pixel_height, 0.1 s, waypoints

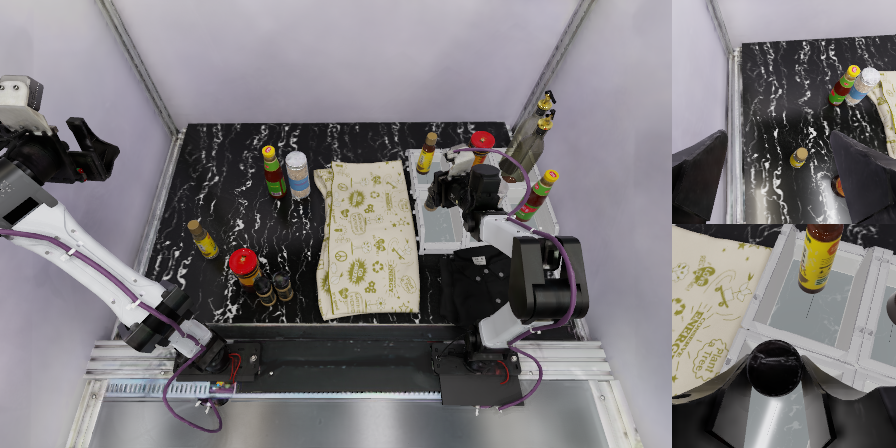R 265 833 614, -33 41 85, 93 0 36, 40. L -425 476 440, 9 30 95, 100 -1 -9, 86. Camera 951, -1 86 51, 100 1 0

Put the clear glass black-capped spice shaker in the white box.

R436194095496498499460 L087147475500499501500
